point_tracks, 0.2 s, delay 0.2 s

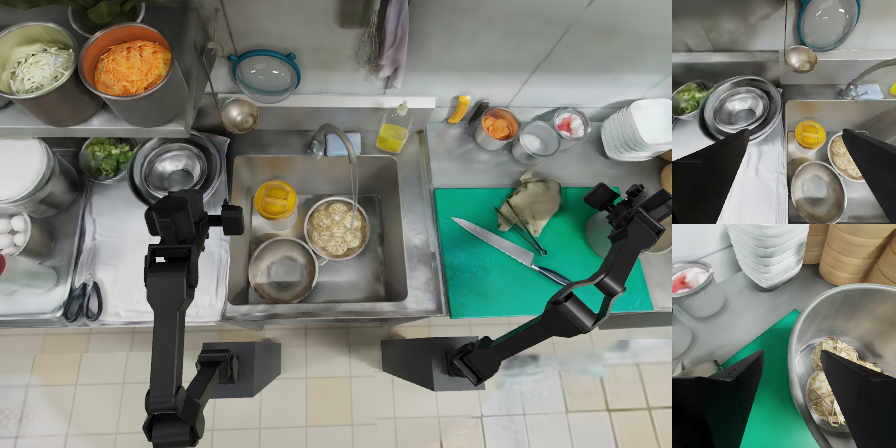R 765 -49 1044, 45 -32 83, 75 64 -16, 52. L -287 -45 835, -7 -57 82, 100 -1 7, 86. Camera 1403, 5 -30 -95
0: (625.6, 219.8, 0.944)
1: (606.6, 197.7, 1.049)
2: (629.4, 214.4, 1.038)
10: (190.6, 236.2, 0.737)
11: (228.9, 203.4, 0.839)
12: (179.0, 203.6, 0.831)

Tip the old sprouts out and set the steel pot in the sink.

0: (624.8, 217.1, 0.962)
1: (606.5, 195.5, 1.067)
2: (628.4, 211.7, 1.056)
10: (190.6, 236.2, 0.737)
11: (228.9, 203.4, 0.839)
12: (179.0, 203.5, 0.831)
